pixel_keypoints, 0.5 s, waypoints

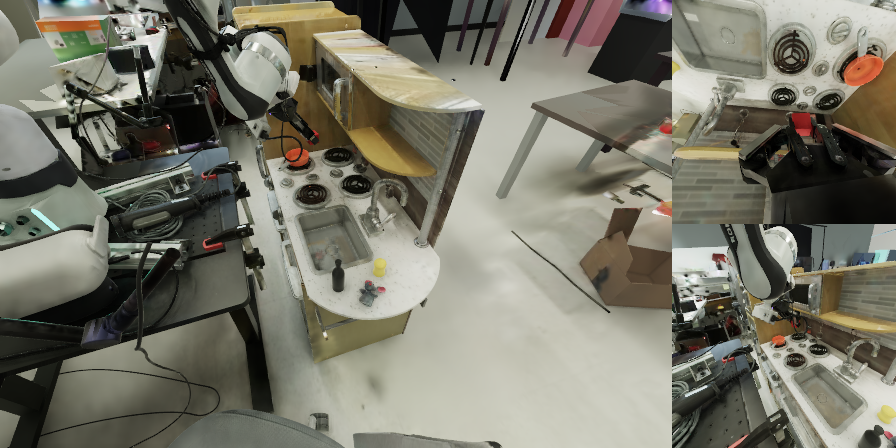R -72 -259 887, 52 40 75, -46 -61 64, 30. Camera 662, 0 -70 -71

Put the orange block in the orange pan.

R439357713461387716458383690
